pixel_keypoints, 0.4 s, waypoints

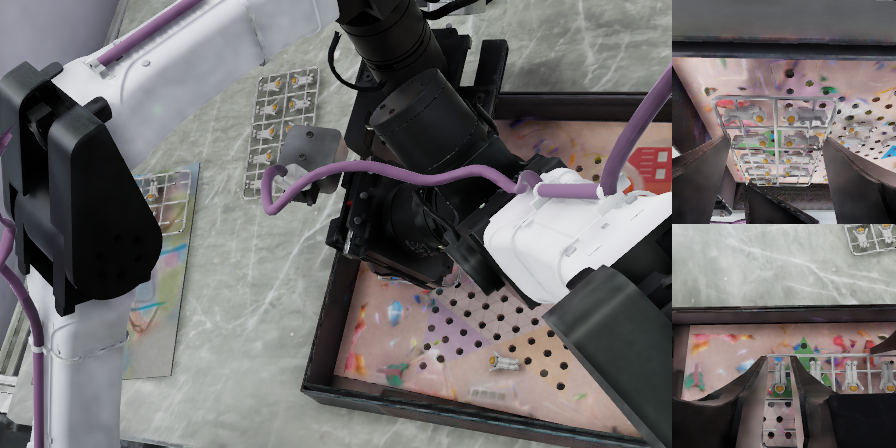R 37 25 765, -55 16 82, 23 -91 34, 19. L 91 -52 797, 39 43 81, 88 6 -46, 76. Camera 718, -39 -42 -82

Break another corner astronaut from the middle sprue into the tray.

R641518511543579511552524510 L555302500631414512572411489
